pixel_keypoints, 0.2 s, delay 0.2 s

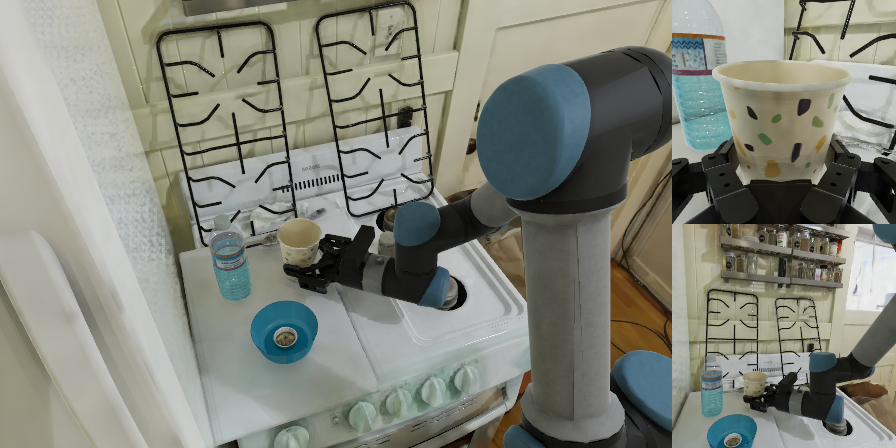R -77 65 1003, -90 -18 39, 41 -63 66, 69. Camera 815, 0 -73 -68

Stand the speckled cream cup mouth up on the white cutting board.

R516570500452573501471533498
